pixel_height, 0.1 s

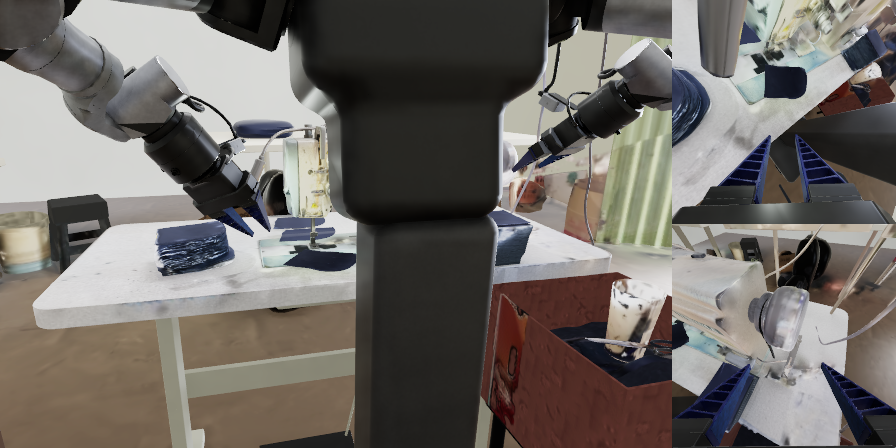R 440 144 965, -47 59 66, 82 0 58, 103. L -138 219 724, 50 75 43, 86 -36 -37, 38. Camera 331, 0 28 96, 100 0 0

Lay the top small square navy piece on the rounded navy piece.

R529186148493509498500 L259228112500500500501
